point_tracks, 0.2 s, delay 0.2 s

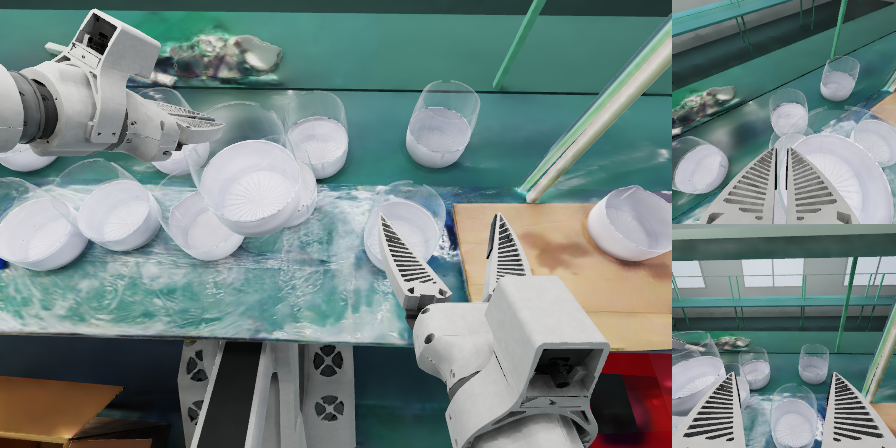R 116 1 375, -1 -67 75, 100 0 1, 119. L -191 -151 515, 31 -21 93, 84 53 -16, 13. Base. Camera 747, -1 -46 -89
0: (474.5, 318.9, 0.285)
1: (378.0, 224.9, 0.374)
2: (501.6, 224.5, 0.376)
10: (146.9, 119.5, 0.404)
11: (220.1, 131.1, 0.513)
12: (203.5, 120.8, 0.518)
base: (0.000, 0.000, 0.000)

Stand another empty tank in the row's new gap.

0: (474.5, 319.1, 0.286)
1: (378.1, 225.0, 0.374)
2: (501.7, 224.5, 0.376)
10: (184.1, 135.5, 0.396)
11: (250.2, 143.5, 0.504)
12: (240.4, 136.4, 0.508)
